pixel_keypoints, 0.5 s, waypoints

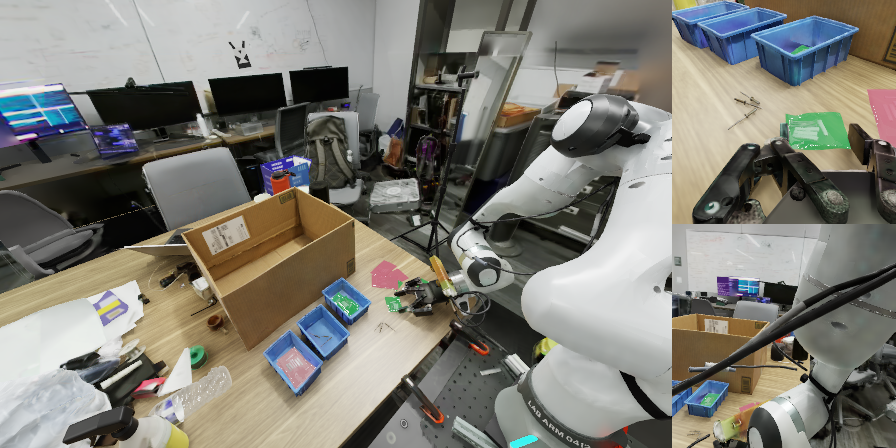R 213 266 835, -90 35 26, 1 -57 82, 55. Camera 738, -5 -81 -59

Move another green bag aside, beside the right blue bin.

R596604506561625527560611487
